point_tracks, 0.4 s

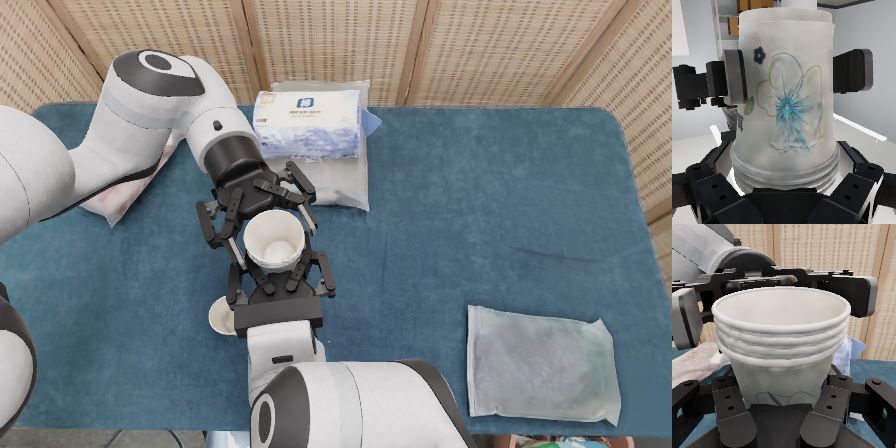R -79 25 603, -14 -79 60, 99 -12 7, 56. L -70 26 530, 47 77 -44, 88 -43 20, 85. Camera 862, 1 -37 -93
0: (284.3, 323.0, 0.531)
1: (250.4, 245.7, 0.600)
2: (305.7, 238.9, 0.605)
10: (240.2, 174.0, 0.582)
11: (316.3, 226.5, 0.540)
12: (237.6, 264.7, 0.519)

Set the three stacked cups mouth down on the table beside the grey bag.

0: (284.5, 323.0, 0.531)
1: (250.5, 245.9, 0.600)
2: (305.6, 239.0, 0.606)
10: (241.3, 175.1, 0.582)
11: (312.1, 230.8, 0.539)
12: (244.9, 263.5, 0.521)
